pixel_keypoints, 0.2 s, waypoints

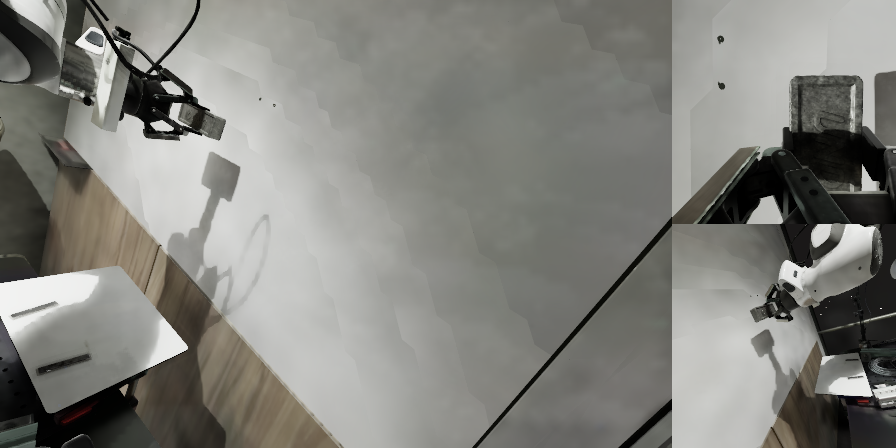R -300 -229 599, 67 11 74, -41 88 24, 50. Camera 522, 43 -87 -24

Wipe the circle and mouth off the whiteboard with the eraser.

R287308467358337479354357463
